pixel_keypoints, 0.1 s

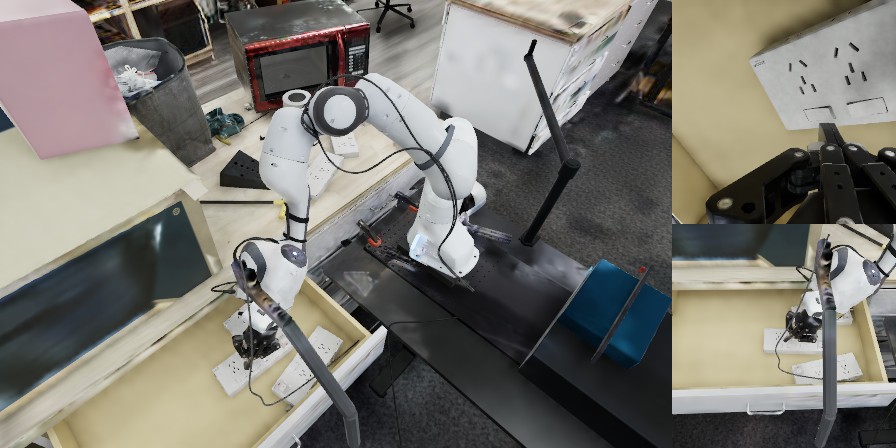R -229 361 1030, -40 85 34, 85 21 48, 0. Camera 921, 0 -65 -76

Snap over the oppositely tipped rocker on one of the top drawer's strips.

R424661498401714492412716495
